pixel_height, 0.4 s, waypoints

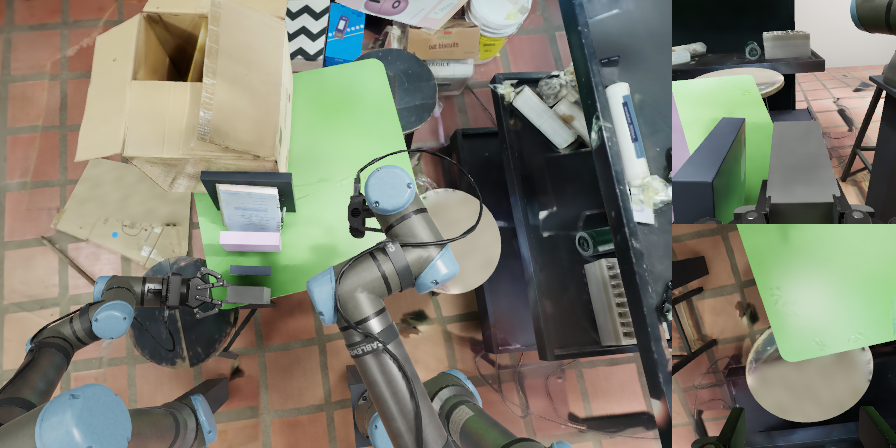R 190 892 176, 26 97 0, 3 0 100, 75. L -225 1149 48, 95 30 -2, -2 1 -100, 37. Camera 1270, 5 98 21, 100 -5 0

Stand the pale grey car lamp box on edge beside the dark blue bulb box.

R404230378500500500501 L233294120500500500463
